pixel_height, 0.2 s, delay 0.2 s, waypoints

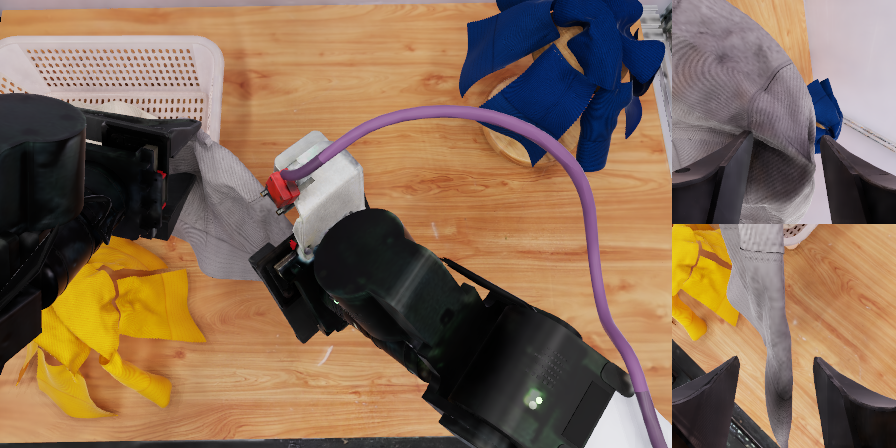R -35 508 113, -61 58 54, 73 14 67, 56. L -142 464 202, 11 66 75, 19 -75 63, 51. Camera 823, 0 96 28, 100 0 0

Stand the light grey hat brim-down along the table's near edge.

R291247319501500502500 L179154359500501499486
